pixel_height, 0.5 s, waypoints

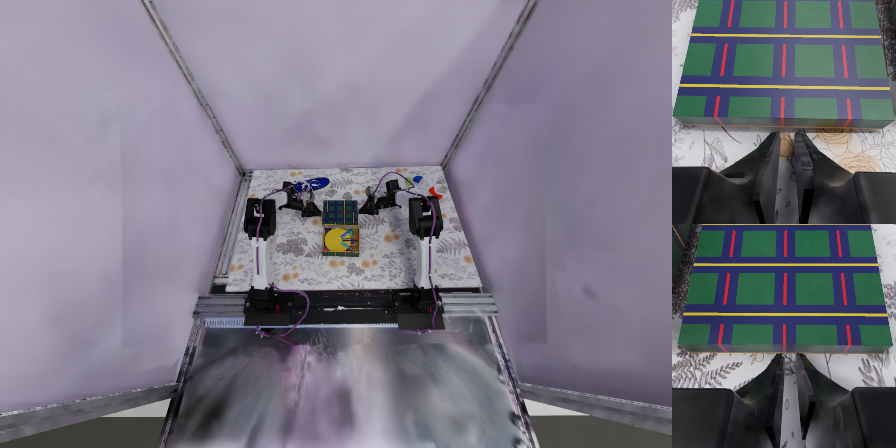R 108 933 619, -95 30 1, 0 -2 100, 10. L -104 939 616, 95 32 -2, -1 -1 -100, 10. Camera 958, -2 86 50, 100 2 0

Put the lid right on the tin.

R360212020498501499501 L321212020501498499501
